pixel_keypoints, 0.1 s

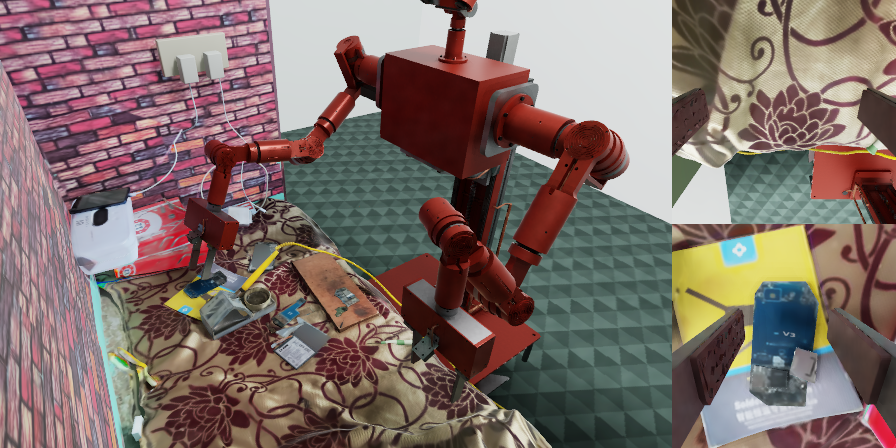R -357 118 1122, -30 92 26, -73 -39 56, 52. L 181 277 786, 2 83 56, -55 -45 70, 94. Camera 793, 0 -83 -56

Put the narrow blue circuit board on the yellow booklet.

R374503506372576503356555507 L607658497577695497623760497
